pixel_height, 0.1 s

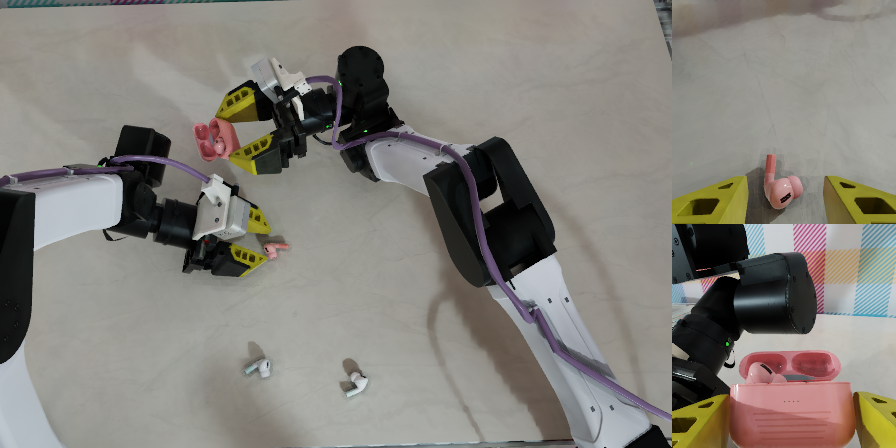R -146 698 445, -94 -4 -35, -35 3 94, 60. L -109 763 321, 89 46 -6, -7 0 -100, 37. Camera 795, -1 91 42, 100 1 0

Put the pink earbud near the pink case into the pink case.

R231137097500500500486 L264247019499497502501
